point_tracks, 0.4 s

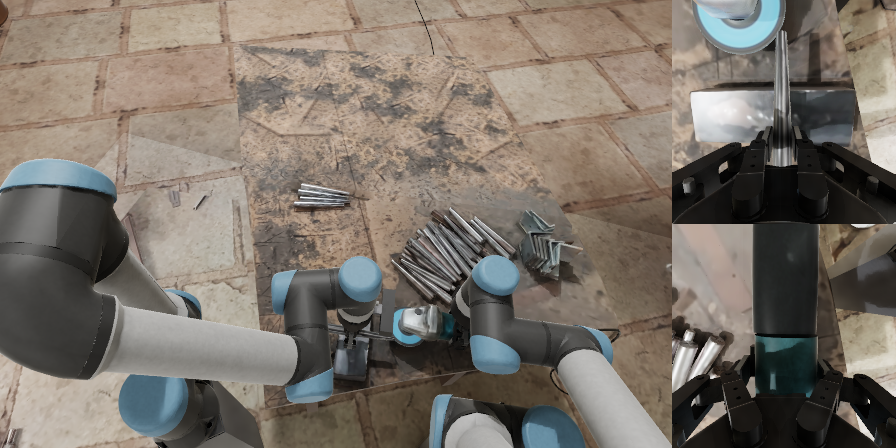R 281 245 964, -2 54 84, -13 83 -54, 63. L 35 247 945, -3 54 84, -14 83 -54, 20. Camera 1010, 3 -54 -84
0: (469.0, 308.5, 0.863)
1: (453.4, 310.4, 0.986)
2: (454.5, 344.1, 0.941)
10: (354.6, 311.6, 0.844)
11: (350.0, 338.5, 0.934)
12: (352.1, 321.7, 0.955)

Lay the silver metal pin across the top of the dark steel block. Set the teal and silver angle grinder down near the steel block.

0: (465.3, 309.8, 0.869)
1: (450.5, 319.5, 0.981)
2: (451.0, 336.7, 0.958)
10: (358.7, 316.9, 0.840)
11: (354.3, 339.2, 0.935)
12: (355.3, 330.6, 0.946)
